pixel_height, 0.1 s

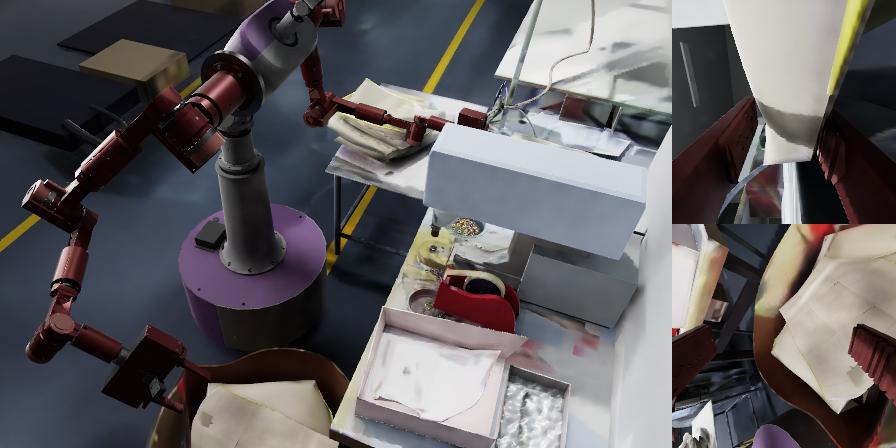R -310 1052 593, 76 64 -11, -63 68 -38, 91. L 552 1037 1483, 85 -1 -53, 0 100 -1, 34. Base. Camera 1058, 0 69 73, 100 0 0

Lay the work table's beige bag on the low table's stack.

R196394024497493502501 L502143029499500497466 B500500500
